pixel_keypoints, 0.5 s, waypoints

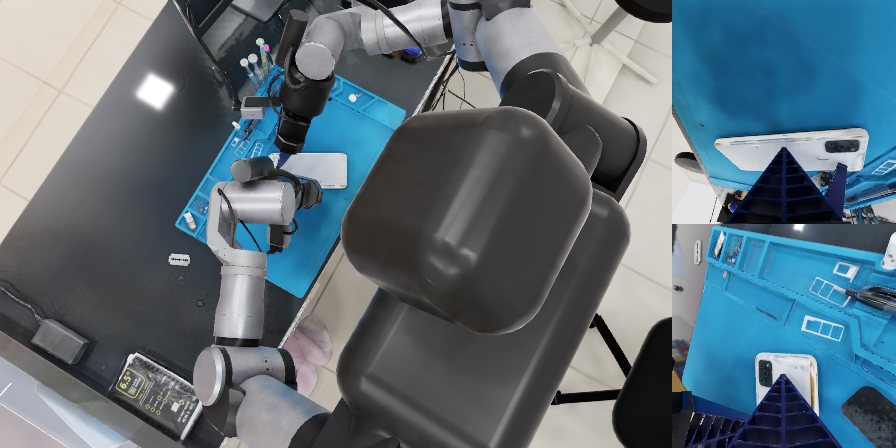R -117 -126 1102, -40 62 67, 1 -73 68, 0. L -67 -85 1095, 22 -14 96, -95 -24 18, 0. Camera 1089, 0 -17 -99

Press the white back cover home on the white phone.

R469343495448412496449403496 L451444500464435500473439500
